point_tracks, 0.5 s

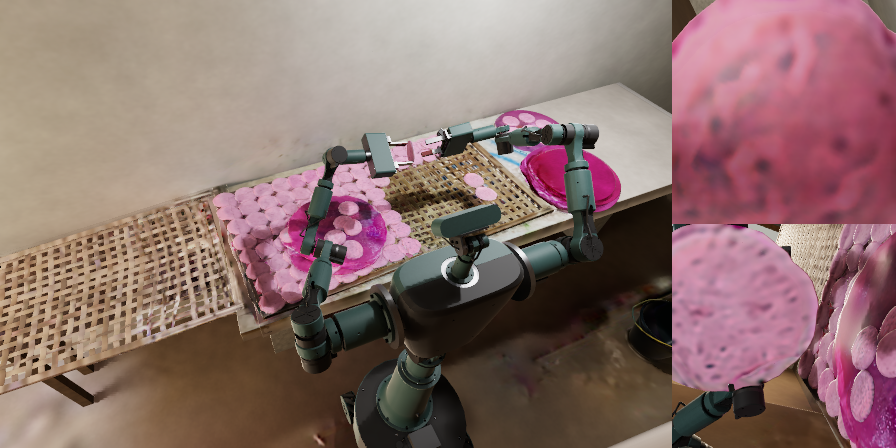R 321 -268 1390, -97 25 -3, 5 31 95, 79. L 242 -244 1359, 94 -12 33, -22 -93 29, 65. Camera 1182, 0 -65 -76
0: (459.4, 139.8, 1.394)
1: (429.4, 140.9, 1.343)
2: (424.6, 154.7, 1.437)
10: (374.6, 155.5, 1.320)
11: (402.8, 142.7, 1.372)
12: (409.4, 164.5, 1.347)

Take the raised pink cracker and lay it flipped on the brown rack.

0: (456.0, 137.8, 1.378)
1: (426.6, 136.9, 1.321)
2: (420.1, 151.3, 1.416)
10: (374.6, 155.5, 1.320)
11: (402.9, 143.0, 1.371)
12: (409.3, 164.2, 1.347)
